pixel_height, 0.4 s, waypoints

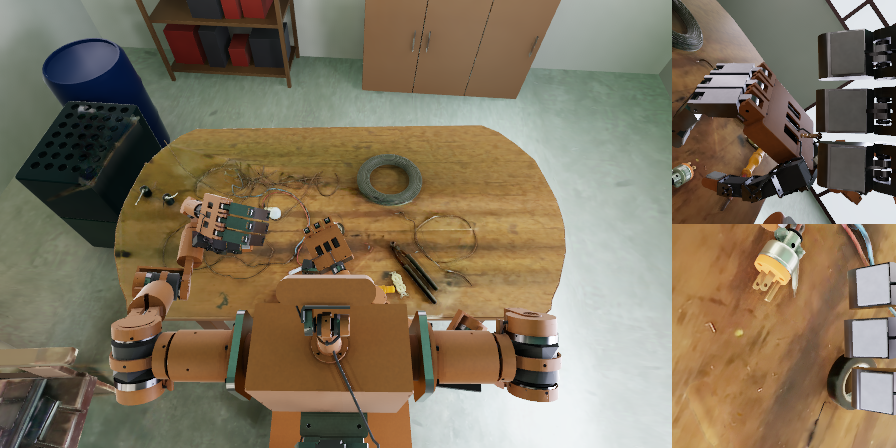R -94 1210 617, 3 100 -6, -46 -4 -89, 58, tips -133 -47 136, -159 -115 133, -135 -143 130, -112 -169 117. L -268 1010 577, 62 77 14, 74 -64 23, 35, tips -134 62 126, -131 103 124, -106 129 121, -81 153 114. Camera 1283, -2 85 53, 100 3 0

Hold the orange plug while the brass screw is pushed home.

R317260070500500500499t500500500i500500500m499500500r499500500 L255241273500500500499t500500500i500500501m500500499r501499500
